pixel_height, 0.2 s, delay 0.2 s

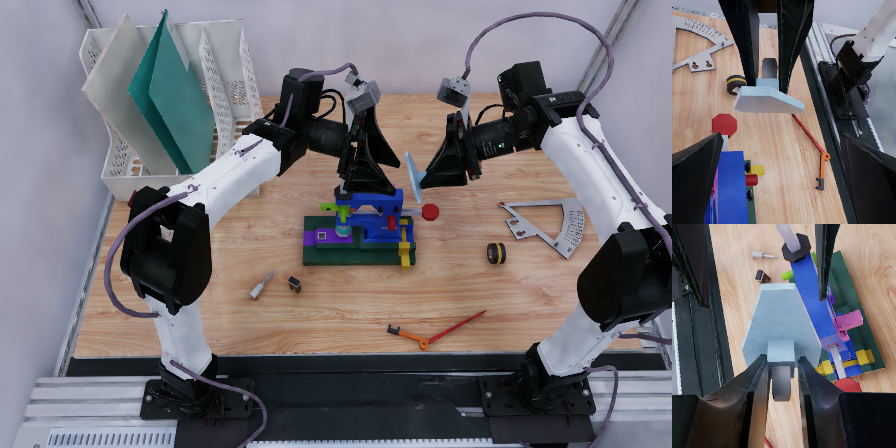R 151 657 507, -90 43 4, 22 37 90, 18. L 89 648 510, 97 12 -22, -17 -34 -93, 82. Camera 920, -1 85 53, 100 1 0

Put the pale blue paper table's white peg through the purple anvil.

R424171282503497505482 L392172273500500500499
